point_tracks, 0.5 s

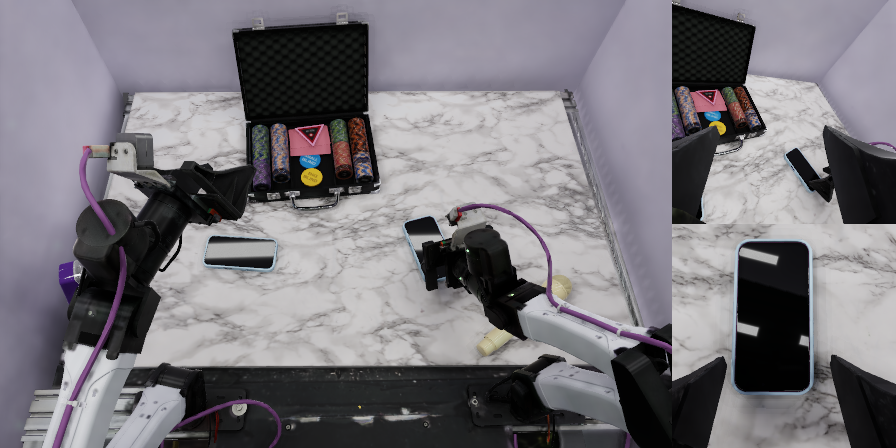R 220 71 1006, -26 -39 88, 95 -25 17, 87. L -159 -77 703, 39 -82 41, 80 8 -60, 87. Camera 954, 0 -50 -87
0: (475.1, 289.3, 0.900)
1: (420.6, 266.2, 0.997)
2: (469.1, 252.2, 1.015)
10: (178.5, 240.5, 0.654)
11: (249.1, 169.7, 0.671)
12: (199.0, 168.7, 0.735)

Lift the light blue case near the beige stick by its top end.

0: (472.2, 290.4, 0.900)
1: (418.3, 267.9, 0.999)
2: (467.0, 254.3, 1.016)
10: (178.4, 240.5, 0.654)
11: (249.1, 169.6, 0.671)
12: (198.9, 168.7, 0.735)
